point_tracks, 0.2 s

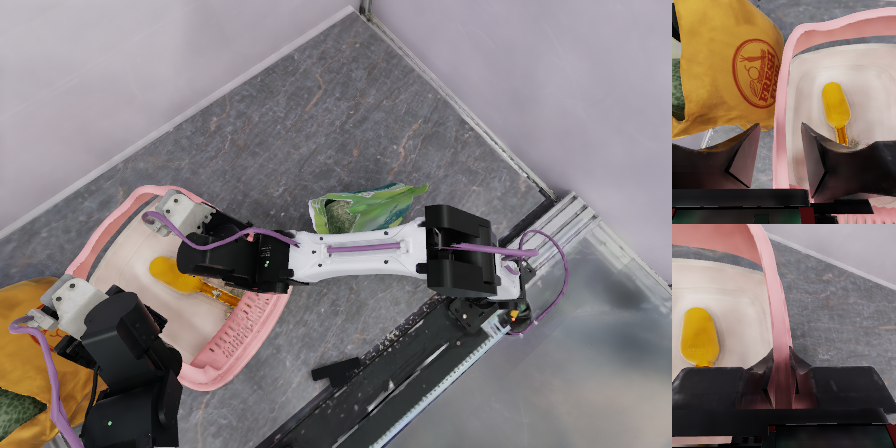R -227 -9 687, -61 -49 62, 60 -80 -3, 13. L -347 167 574, -78 -16 60, 50 -75 44, 51. Camera 801, 0 -27 -96
0: (245.0, 253.6, 0.612)
1: (210.7, 226.3, 0.687)
2: (221.2, 212.3, 0.686)
10: (152.2, 359.0, 0.502)
11: (132.8, 310.6, 0.590)
12: (98.5, 349.9, 0.559)

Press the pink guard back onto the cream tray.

0: (248.5, 255.9, 0.619)
1: (216.0, 226.0, 0.693)
2: (222.3, 217.6, 0.693)
10: (160.2, 361.8, 0.513)
11: (140.0, 312.3, 0.601)
12: (106.8, 351.6, 0.570)
